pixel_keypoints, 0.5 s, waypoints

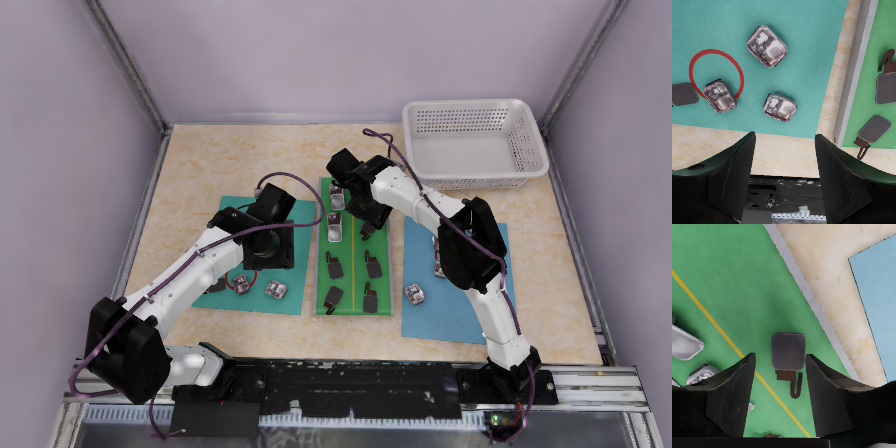R 84 -14 1051, 24 13 96, 83 48 -27, 49. L -138 87 922, 2 15 99, 100 -3 -2, 55. Camera 954, -3 -51 -86

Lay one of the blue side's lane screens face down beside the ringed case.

R526486512525489510546506510 L428554500454558500422560500
